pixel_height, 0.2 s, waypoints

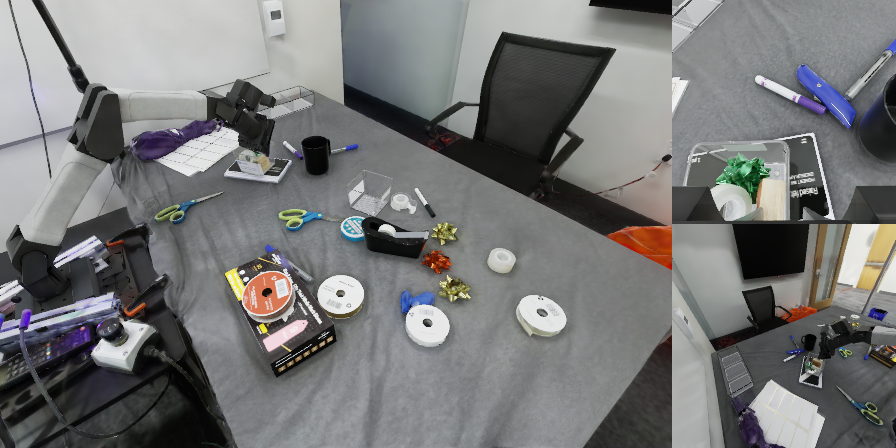R -258 514 903, 20 70 68, 91 13 -40, 34. Camera 608, -4 67 74, 100 5 0

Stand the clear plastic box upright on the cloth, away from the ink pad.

R264153089500502499499
